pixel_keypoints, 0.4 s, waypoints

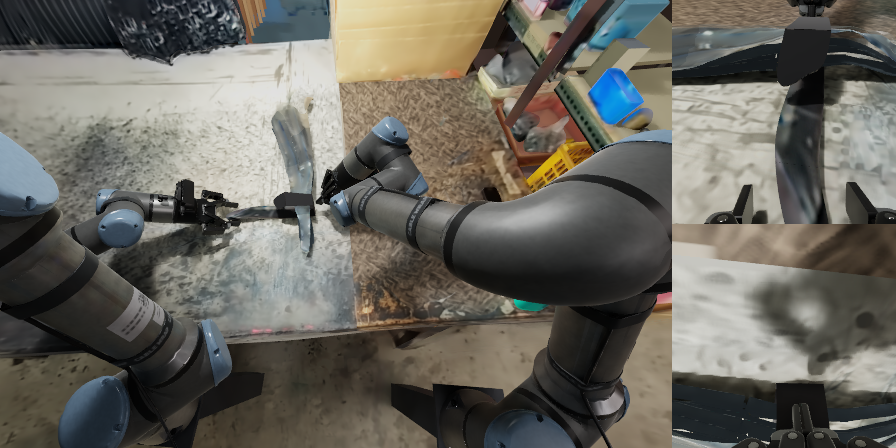R -46 -69 837, -57 45 69, 16 88 -45, 0. L -303 -29 848, 82 6 57, 24 86 -44, 65. Camera 761, 0 -45 -89

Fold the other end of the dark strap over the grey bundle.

R508433500484464498485468502 L360482503405506500403468505
